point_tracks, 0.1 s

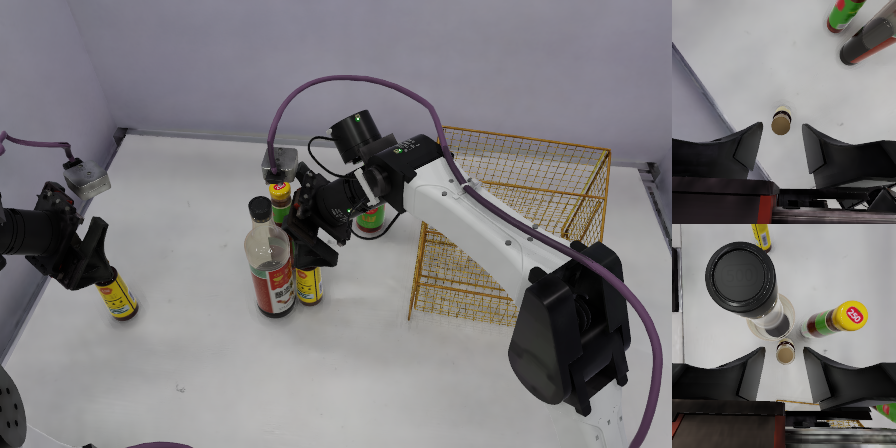R -50 27 788, -75 36 56, 12 -76 64, 61. L -355 50 770, 43 7 90, 78 48 -40, 61. Camera 777, 0 -64 -77
0: (365.3, 212.0, 0.720)
1: (298.2, 263.6, 0.762)
2: (306.9, 221.4, 0.814)
10: (11.7, 257.0, 0.662)
11: (109.2, 272.4, 0.754)
12: (76.2, 244.2, 0.786)

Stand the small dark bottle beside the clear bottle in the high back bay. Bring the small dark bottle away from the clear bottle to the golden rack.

0: (365.8, 214.2, 0.724)
1: (299.2, 264.4, 0.768)
2: (309.5, 222.7, 0.820)
10: (14.7, 256.2, 0.669)
11: (110.9, 272.5, 0.760)
12: (78.9, 244.7, 0.793)
